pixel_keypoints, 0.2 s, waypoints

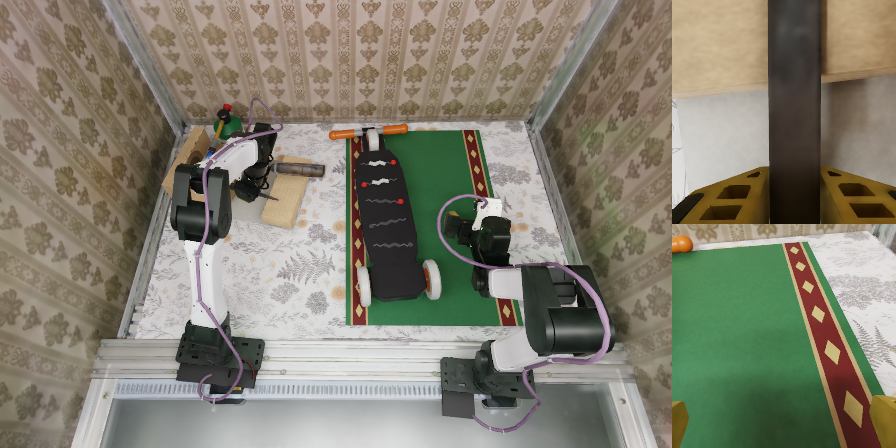R 355 -17 980, 12 -57 81, 99 10 -8, 93. L -251 -91 1092, -33 35 88, 32 -83 45, 21. Camera 938, -3 -49 -87

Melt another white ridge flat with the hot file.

R646533500614487500659493500 L419425501415448499411461502
